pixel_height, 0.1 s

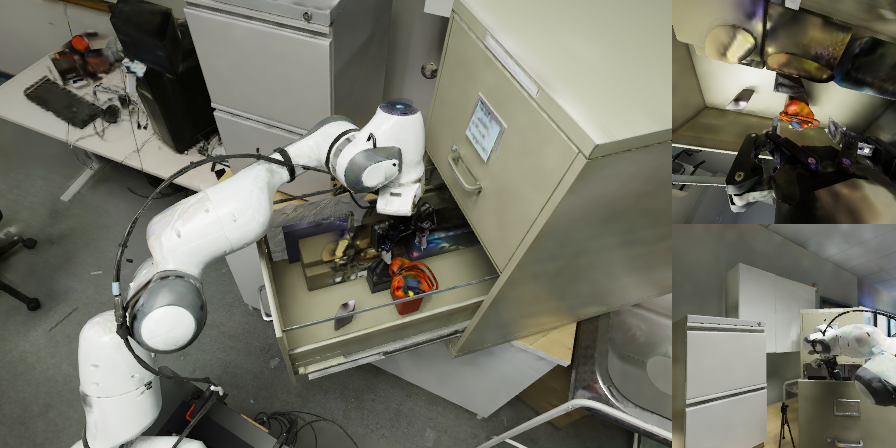R 148 793 495, 12 96 -26, 89 1 46, 80. Camera 1106, -1 81 59, 100 1 0

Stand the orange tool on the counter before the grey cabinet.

R405269268499500498500
